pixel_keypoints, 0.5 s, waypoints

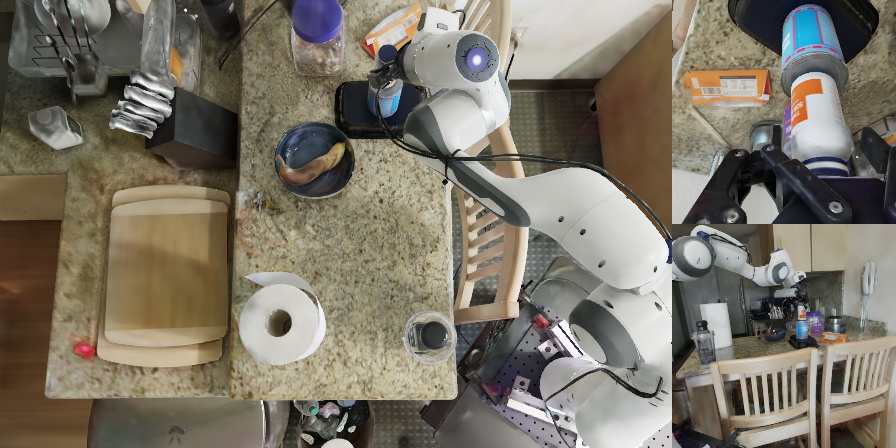R 109 -326 1123, -29 -24 93, -82 56 -11, 72. Camera 1253, -1 -22 -98

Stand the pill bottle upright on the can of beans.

R588252445580240451544274451
